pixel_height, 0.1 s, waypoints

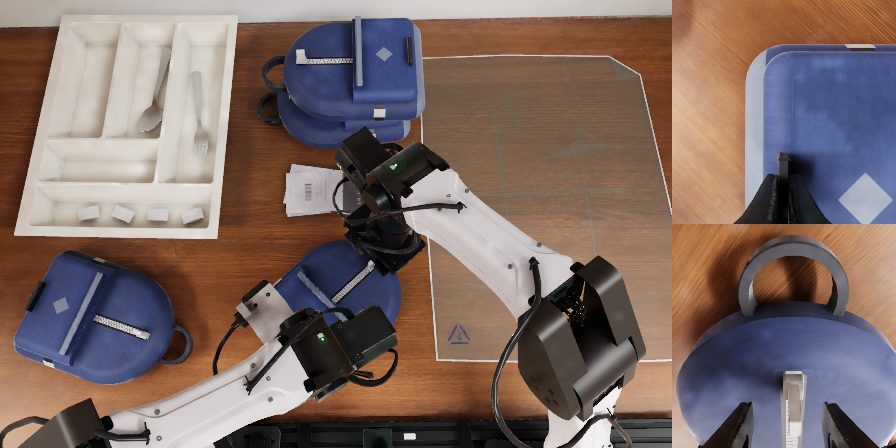R 42 807 222, -15 98 -13, 68 0 -74, 35. L -86 809 103, -29 91 31, 73 0 68, 6. Camera 896, -2 95 32, 100 2 0

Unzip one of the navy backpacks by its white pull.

R375261083500500500499 L285338087500500500494
